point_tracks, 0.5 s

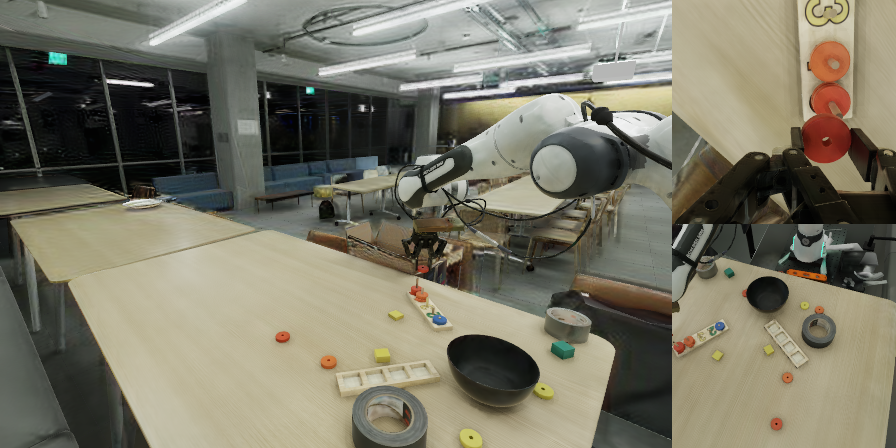R 274 134 1032, 2 96 28, -100 3 -4, 36. Camera 508, -1 -96 -26
0: (424.8, 230.2, 0.998)
1: (431.4, 266.1, 1.033)
2: (413.9, 266.7, 1.031)

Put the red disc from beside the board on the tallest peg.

0: (421.3, 237.7, 0.994)
1: (425.1, 273.7, 1.028)
2: (412.8, 274.5, 1.023)
